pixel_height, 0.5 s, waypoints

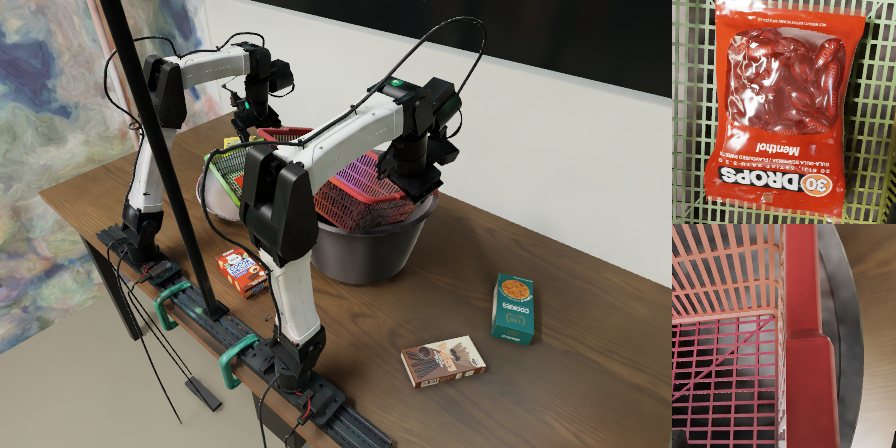R 147 472 676, 15 89 42, 59 26 -76, 66. L -215 572 1054, -14 97 18, 80 0 61, 69. Camera 759, 1 64 77, 100 -1 0

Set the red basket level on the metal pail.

R406196276500500500499 L256141187500500500501
